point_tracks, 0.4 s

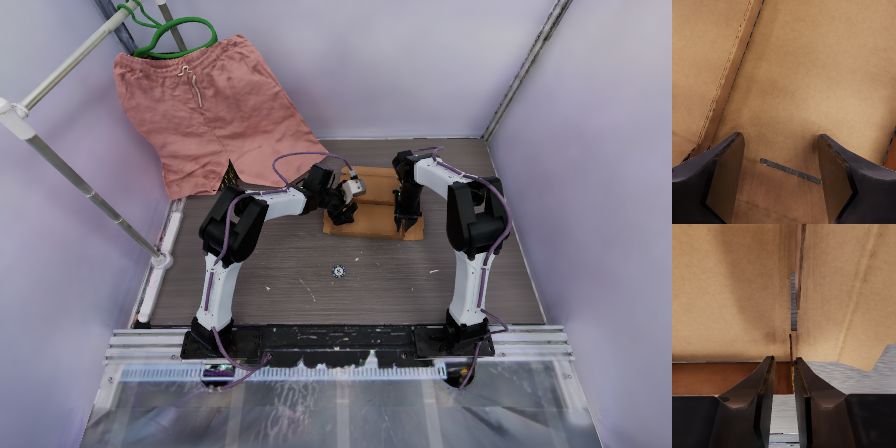R 209 10 944, 1 52 85, 99 9 -7, 12. L 45 -40 982, 77 11 62, 26 84 -47, 55. Camera 855, -1 -49 -87
0: (409.5, 205.4, 0.842)
1: (396.7, 226.6, 0.945)
2: (407.0, 227.6, 0.943)
10: (320.4, 206.4, 0.907)
11: (353.0, 221.5, 0.965)
12: (346.7, 202.7, 1.000)

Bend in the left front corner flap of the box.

0: (410.1, 205.5, 0.842)
1: (397.5, 226.5, 0.946)
2: (407.8, 227.4, 0.943)
10: (321.7, 210.3, 0.909)
11: (353.5, 226.9, 0.965)
12: (347.9, 208.0, 1.002)
